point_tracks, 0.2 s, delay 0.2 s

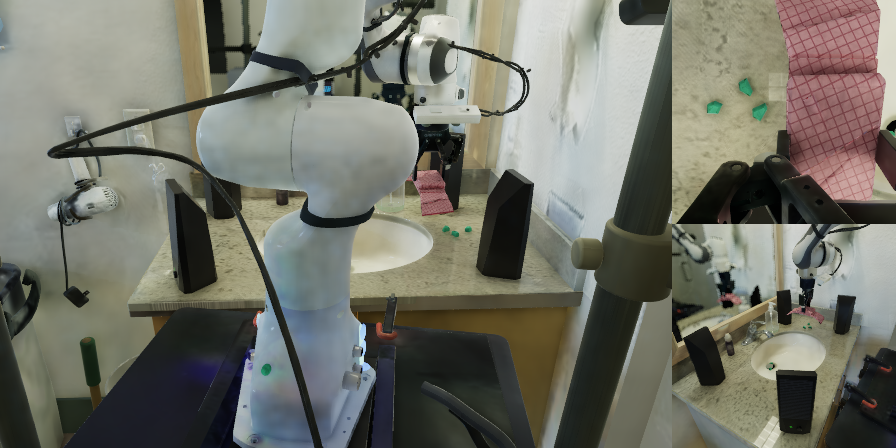R 214 -110 1176, 0 92 40, -100 2 -5, 60. Camera 526, 0 -91 -40
0: (432.2, 125.4, 1.128)
1: (445.3, 176.4, 1.178)
2: (411.3, 177.0, 1.174)

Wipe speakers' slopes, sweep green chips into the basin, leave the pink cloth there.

0: (442.9, 129.2, 1.132)
1: (447.1, 180.1, 1.182)
2: (430.0, 180.3, 1.180)
